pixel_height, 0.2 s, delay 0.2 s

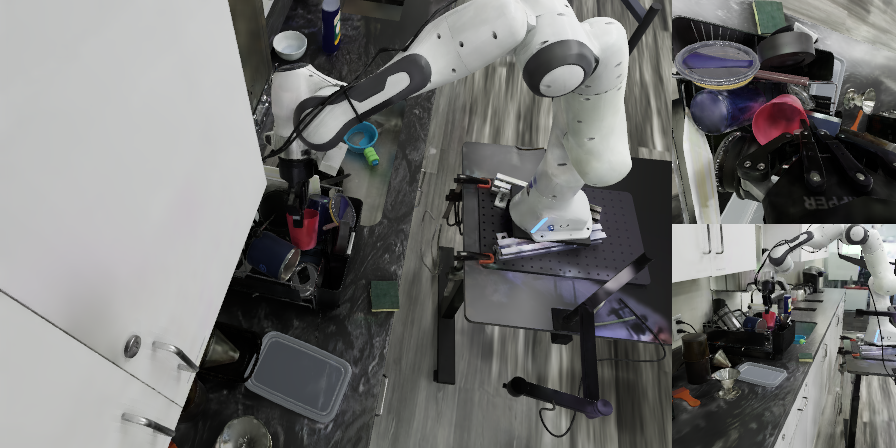R -86 960 565, 0 87 -50, -18 -49 -85, 5. Camera 1187, 0 86 50, 100 0 0

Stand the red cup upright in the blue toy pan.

R304179351509508508495
